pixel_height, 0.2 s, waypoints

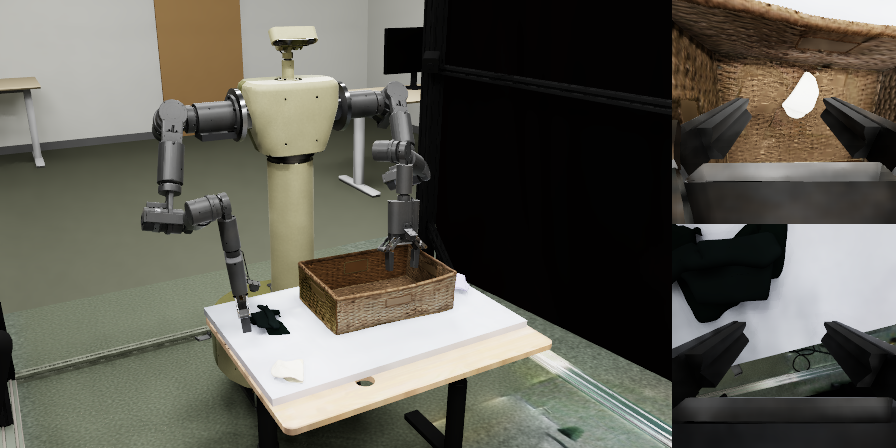R -241 827 1493, 11 99 3, 23 0 -97, 76. L 192 754 1683, -1 98 -21, -87 -11 -47, 75. Camera 874, 0 34 94, 100 0 0

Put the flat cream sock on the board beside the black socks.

R246323047500500500502 L390283082497535491502
